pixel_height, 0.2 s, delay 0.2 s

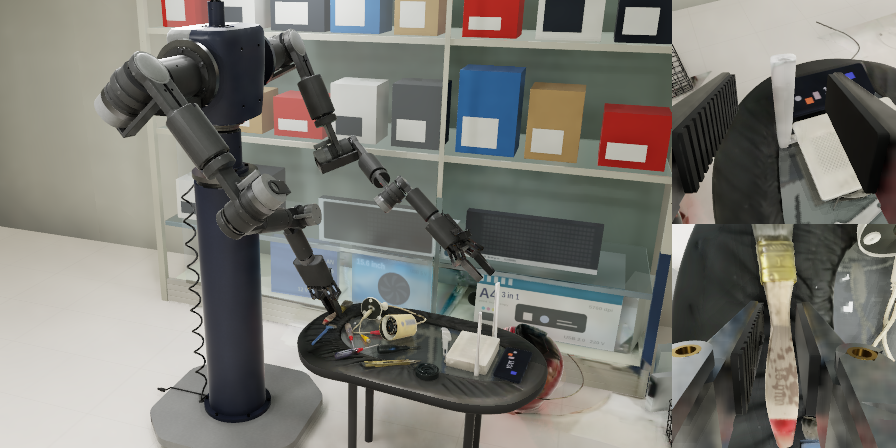R -5 910 1779, 37 90 22, 82 -21 -52, 17. L 392 754 1678, 60 57 -56, -68 1 -73, 49. Camera 947, 0 34 94, 100 0 0

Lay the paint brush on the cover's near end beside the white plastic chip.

R334309037501500499512 L484274193500500500502
